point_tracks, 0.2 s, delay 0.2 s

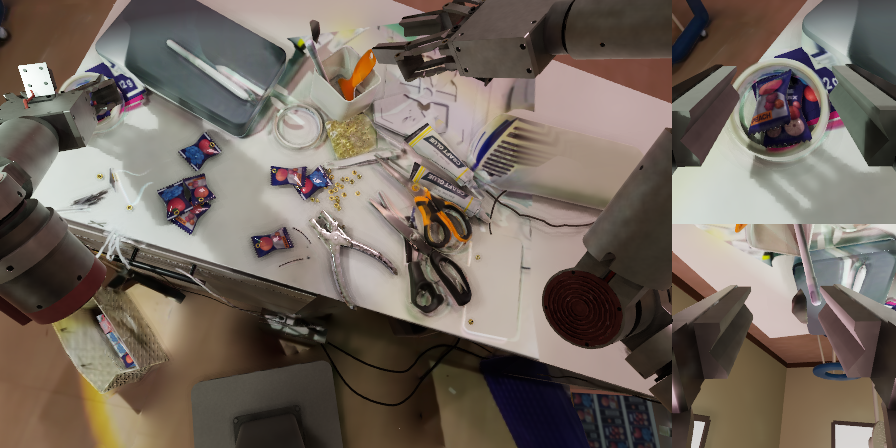R 75 -224 498, -56 -30 78, -66 73 -19, 39. L -363 -191 570, -30 -52 80, 95 -22 21, 52. Camera 640, 16 -26 -95
0: (479.2, 33.5, 0.405)
1: (412.6, 24.5, 0.503)
2: (382.1, 55.4, 0.492)
10: (54.0, 112.6, 0.474)
11: (103.5, 82.9, 0.578)
12: (47.0, 90.8, 0.563)

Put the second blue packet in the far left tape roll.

0: (476.8, 36.1, 0.406)
1: (411.0, 26.5, 0.505)
2: (380.1, 58.1, 0.494)
10: (42.2, 104.5, 0.449)
11: (96.3, 74.5, 0.553)
12: (35.8, 82.8, 0.537)
